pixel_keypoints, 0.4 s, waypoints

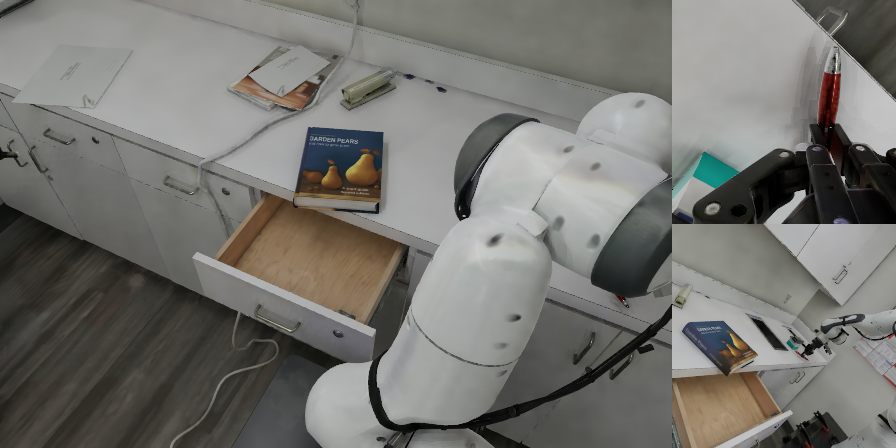R 547 109 1010, -4 53 85, -97 18 -16, 12. Camera 860, 1 -65 -76

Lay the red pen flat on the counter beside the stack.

R804530508776574506767576508
